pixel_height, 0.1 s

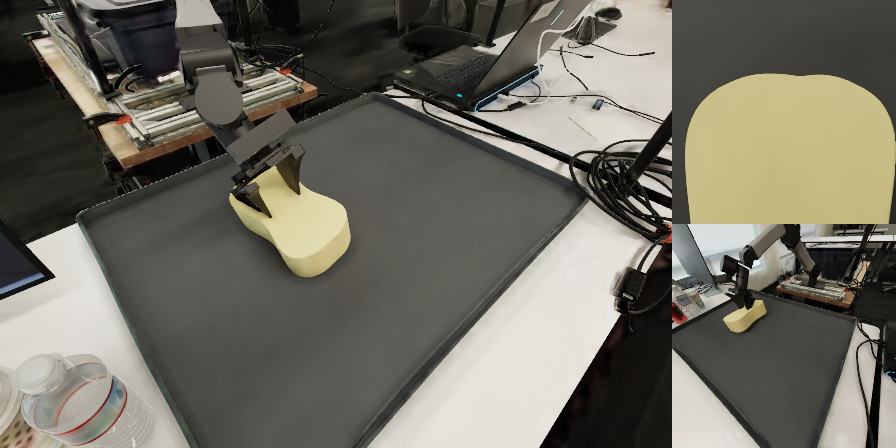R -91 399 432, 57 74 -36, -70 20 -68, 58. Camera 465, 0 72 70, 100 0 0

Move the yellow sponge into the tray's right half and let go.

R252238073478519509495
